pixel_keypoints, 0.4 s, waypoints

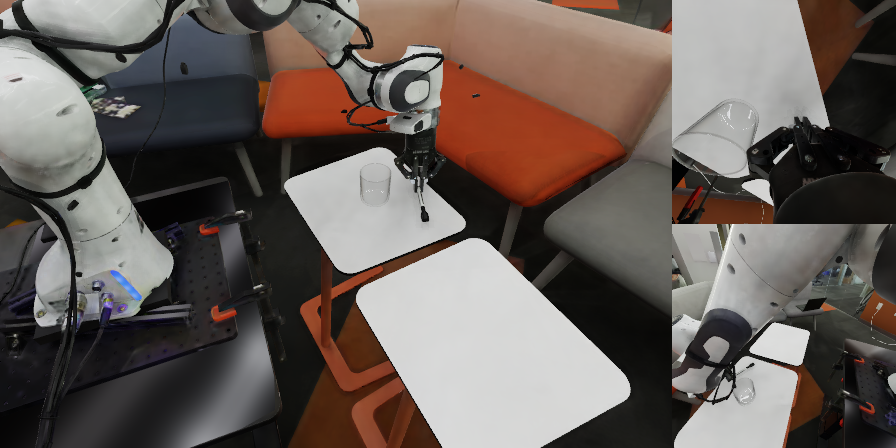R 219 -99 1042, 7 85 53, 100 -6 -4, 10. Camera 703, -5 -71 -70

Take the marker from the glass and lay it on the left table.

R583389511576451510584451511
